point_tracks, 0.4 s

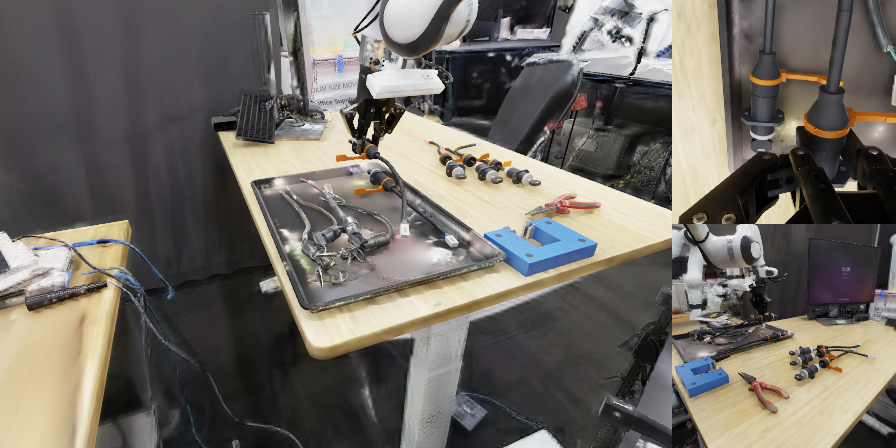R 66 -160 786, -9 77 63, -92 19 -35, 29. Camera 346, -3 -88 -48
0: (376.4, 90.7, 0.710)
1: (377.8, 146.3, 0.795)
2: (357.1, 149.0, 0.778)

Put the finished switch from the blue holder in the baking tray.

0: (371.4, 117.2, 0.740)
1: (369.2, 169.1, 0.819)
2: (360.9, 170.5, 0.813)
